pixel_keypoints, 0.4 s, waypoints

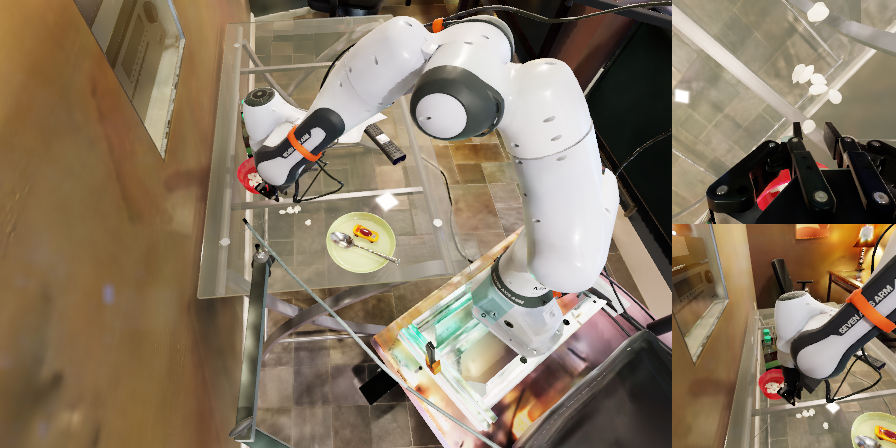R -161 -85 1072, 0 53 84, -66 63 -40, 29. Camera 898, 0 -53 -85

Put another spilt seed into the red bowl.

R439419510451451510437468508
